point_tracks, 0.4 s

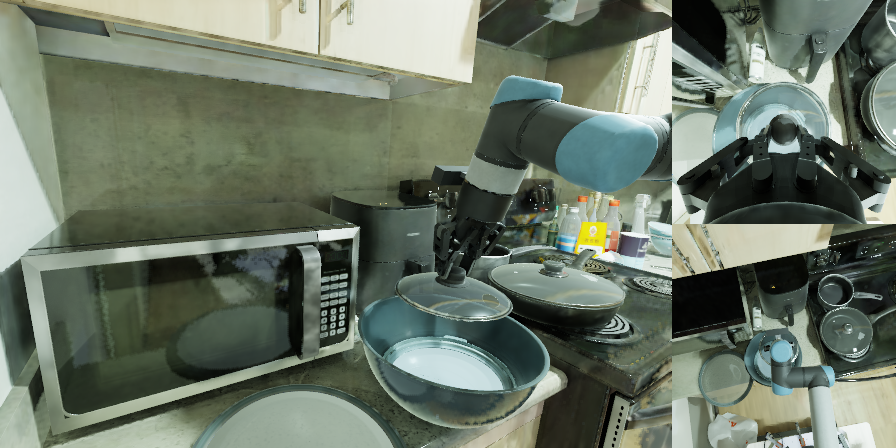R 209 74 568, -16 86 48, 92 -5 39, 39. Camera 407, 3 -98 -21
0: (481.2, 205.2, 0.511)
1: (442.2, 268.4, 0.557)
2: (468.6, 264.9, 0.580)

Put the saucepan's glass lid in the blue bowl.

0: (481.5, 229.4, 0.471)
1: (448.5, 294.0, 0.523)
2: (457.8, 292.1, 0.532)
